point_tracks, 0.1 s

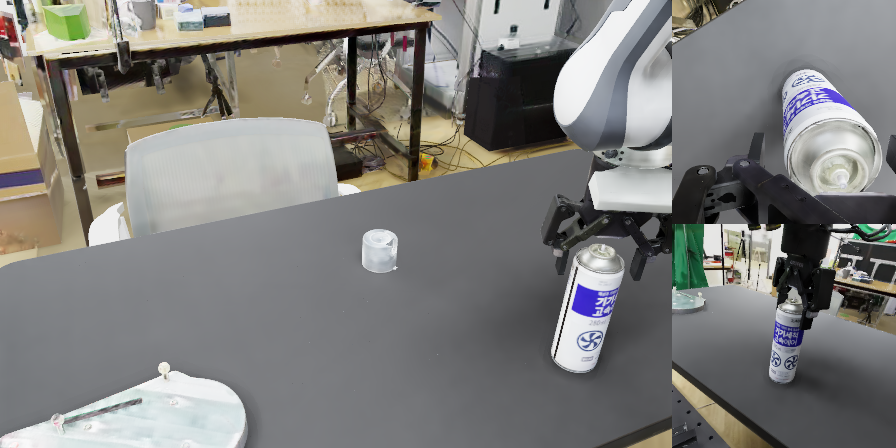R 332 65 778, 0 86 52, -99 -6 11, 88. Camera 605, 0 -85 -52
0: (619.1, 191.5, 0.716)
1: (641.0, 277.9, 0.772)
2: (553.1, 271.9, 0.784)

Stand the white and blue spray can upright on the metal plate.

0: (616.4, 191.2, 0.717)
1: (638.4, 277.7, 0.773)
2: (550.6, 271.6, 0.785)
